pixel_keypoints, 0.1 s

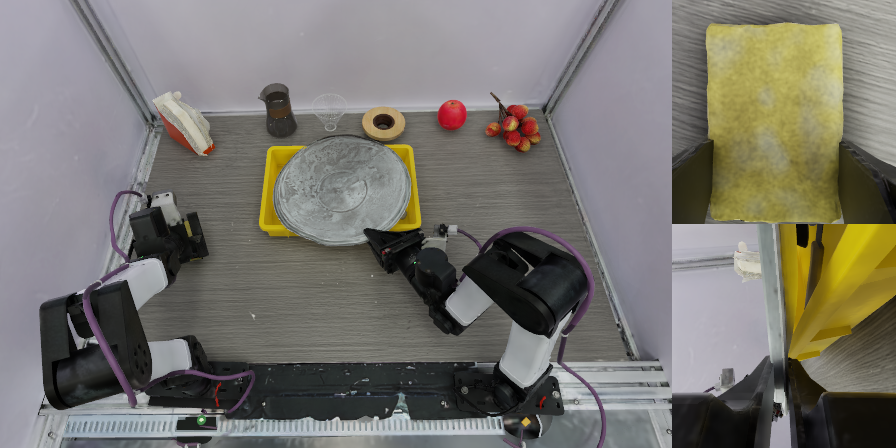R 77 23 874, -43 -66 61, 13 63 77, 9. L -359 51 937, -17 -27 95, 96 -24 11, 66. Camera 853, -3 -50 -87

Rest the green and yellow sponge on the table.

R564575500534511504535519496 L334548443355523450336532453
